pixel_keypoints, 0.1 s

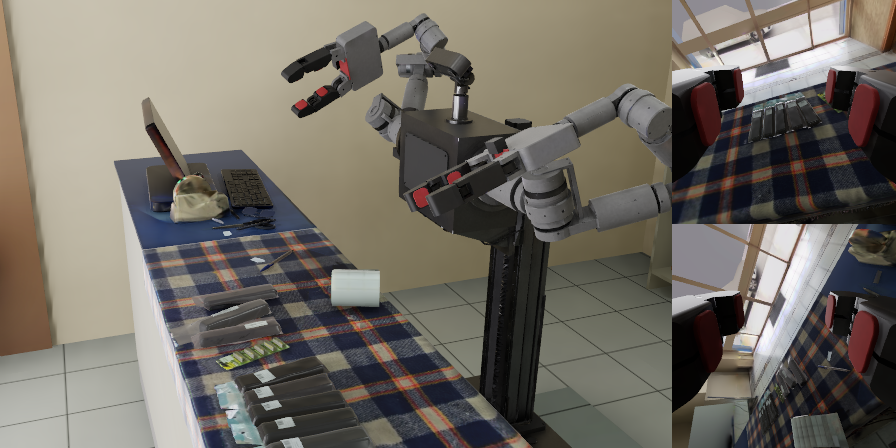R -118 -368 2132, -82 51 -25, 18 64 75, 106. L 164 -41 1388, -88 44 -16, -19 -3 98, 106. Camera 786, 0 -94 -34

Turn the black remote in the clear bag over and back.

R489283475451292471458339477 L644425500
